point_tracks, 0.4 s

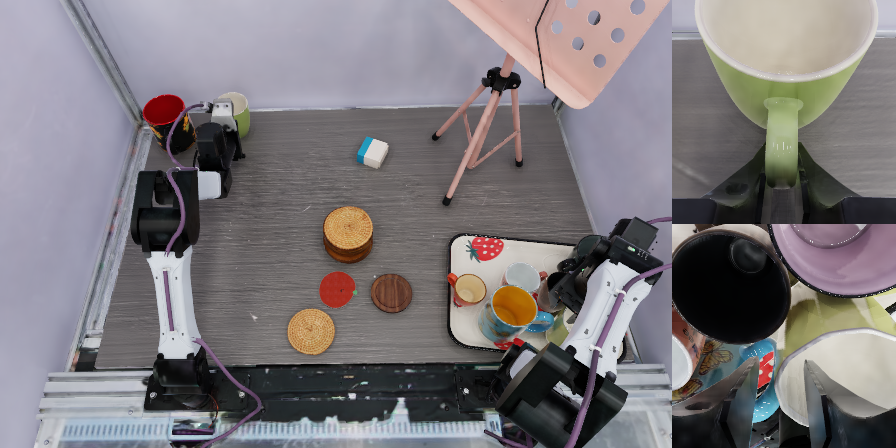R 435 163 875, 21 34 92, 66 65 -39, 33. L -266 -224 1193, 1 -68 73, 100 -1 -3, 14. Camera 951, -2 -50 -86
0: (582.7, 297.4, 0.765)
1: (553.1, 299.7, 0.885)
2: (576.9, 319.8, 0.864)
10: (224.4, 164.6, 1.104)
11: (239.8, 137.5, 1.192)
12: (226.9, 137.6, 1.193)

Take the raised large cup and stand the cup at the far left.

0: (582.9, 297.1, 0.764)
1: (560.6, 305.6, 0.878)
2: (569.5, 313.2, 0.870)
10: (224.2, 163.9, 1.104)
11: (245.0, 136.5, 1.190)
12: (221.1, 136.7, 1.192)
